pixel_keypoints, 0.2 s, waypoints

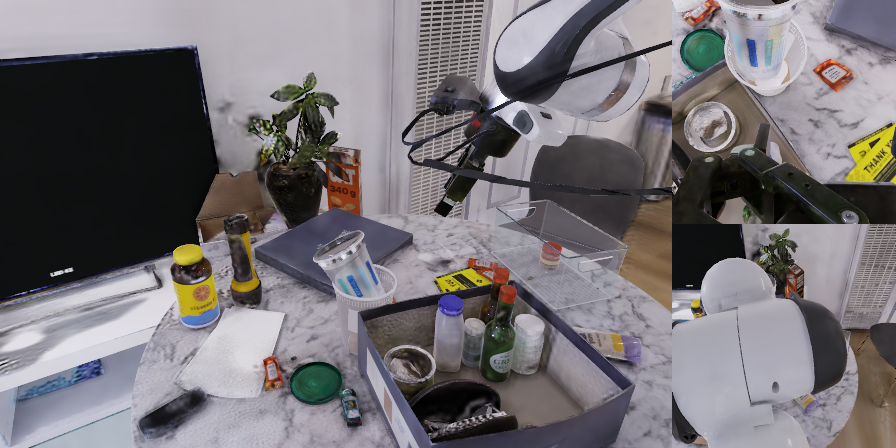R 178 -37 746, -39 72 57, 36 -46 82, 87. Camera 596, -3 -89 -45

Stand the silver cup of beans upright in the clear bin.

R616398441560509448583466455
